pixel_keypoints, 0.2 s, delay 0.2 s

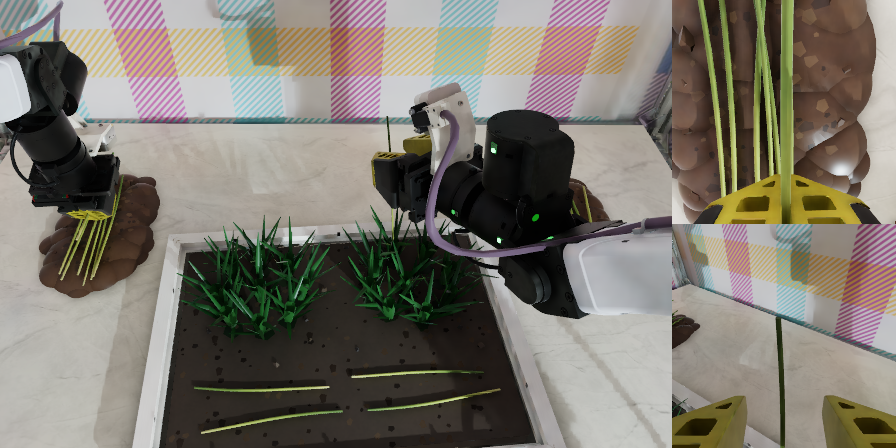R 69 -79 617, -55 -46 70, 83 -41 38, 35. L -325 -17 736, -1 53 85, 100 -4 4, 2. Camera 585, 0 -68 -73

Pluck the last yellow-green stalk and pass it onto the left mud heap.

R622451526530401521569375523 L234421524275499521263499522
